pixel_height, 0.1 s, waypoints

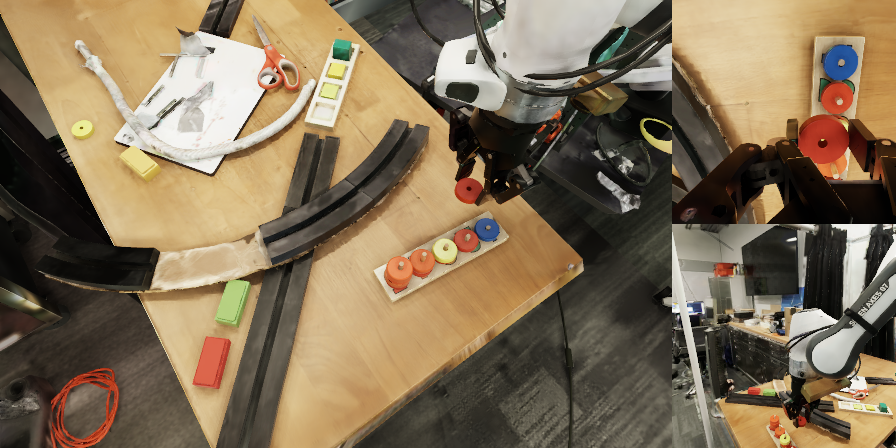R 187 512 324, 1 100 -3, 49 -3 -87, 36. Camera 635, 0 89 46, 100 0 0

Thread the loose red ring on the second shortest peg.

R484218083503501501464
